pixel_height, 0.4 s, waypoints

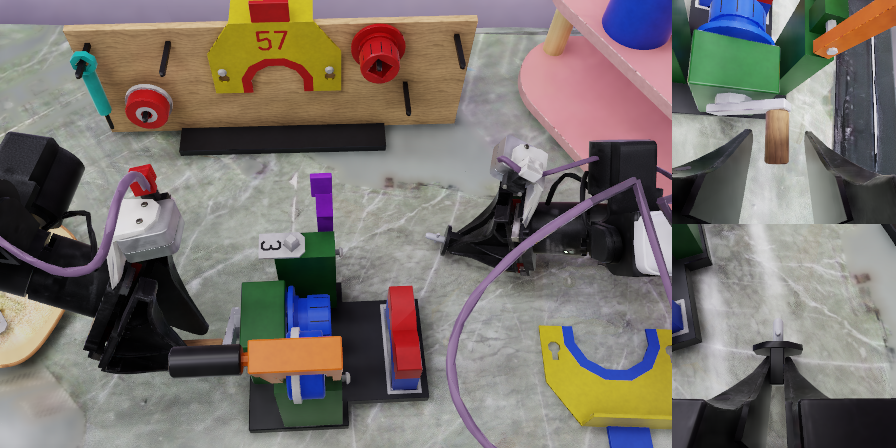R 141 670 373, -92 32 24, 26 3 96, 10. L -138 565 211, 88 45 -13, 4 -35 -94, 44. Camera 706, -1 86 51, 100 1 0

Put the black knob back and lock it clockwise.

R461234047504500500490 L192340141500500500501
